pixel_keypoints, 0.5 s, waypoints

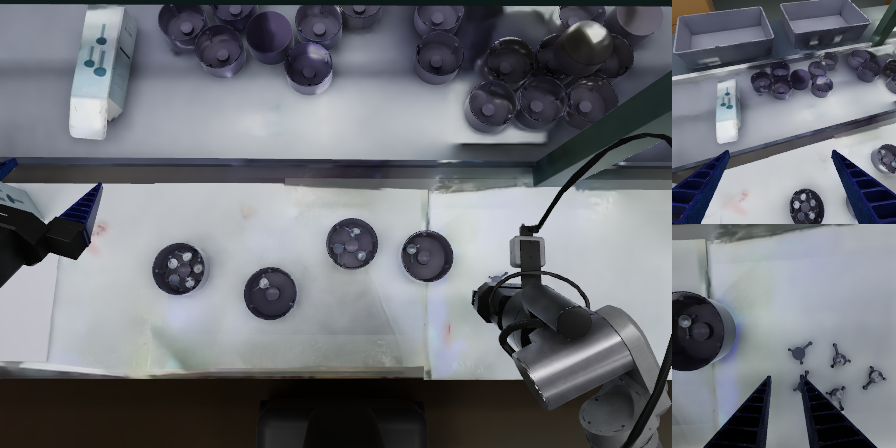R 267 106 783, 2 -18 98, 100 4 -1, 31. L -318 -53 533, 23 -67 70, 96 27 -6, 103. Camera 859, 0 -16 -99

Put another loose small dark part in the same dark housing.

R696645495657599496685607495
